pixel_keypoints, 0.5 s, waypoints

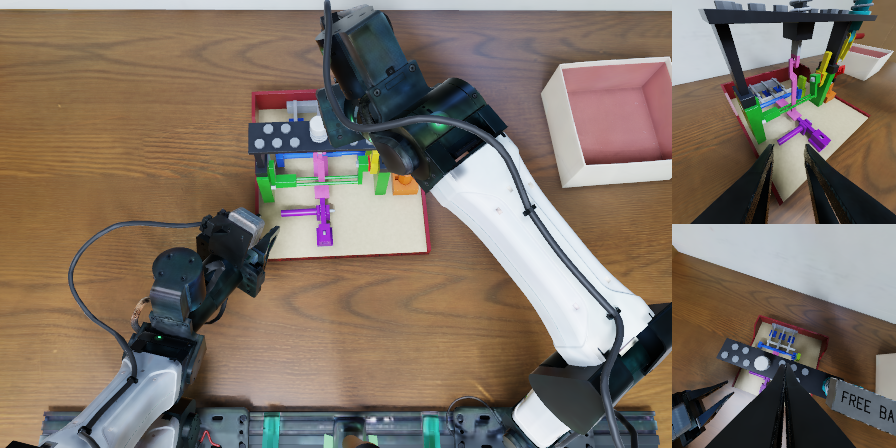R 18 -158 676, -20 -37 91, 94 -34 7, 0. L -105 5 828, 51 -63 59, 84 50 -20, 31. Camera 900, 0 -32 -95

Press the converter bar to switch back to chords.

R617327450560290447576282449 L376588499444519498414492500
